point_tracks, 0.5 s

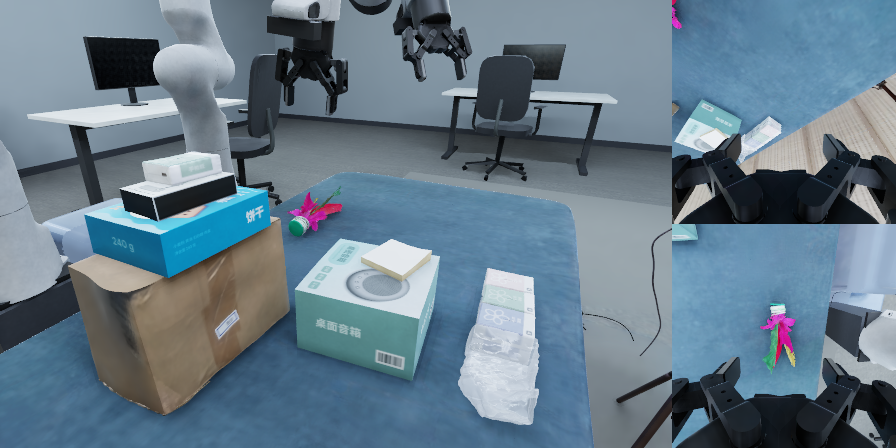R -53 -232 760, -9 84 53, -88 -31 34, 85. L 215 -299 780, 16 99 -4, 94 -15 30, 85. Camera 373, 1 -91 -41
0: (313.0, 40.2, 0.696)
1: (332.8, 112.4, 0.742)
2: (287.1, 101.3, 0.778)
10: (431.7, 19.4, 0.784)
11: (463.8, 75.7, 0.795)
12: (419.2, 77.3, 0.764)

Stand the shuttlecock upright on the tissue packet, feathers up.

0: (315.2, 60.1, 0.775)
1: (335.6, 123.7, 0.813)
2: (293.1, 116.4, 0.851)
10: (440.0, 19.2, 0.807)
11: (469.6, 75.0, 0.826)
12: (429.3, 75.8, 0.787)
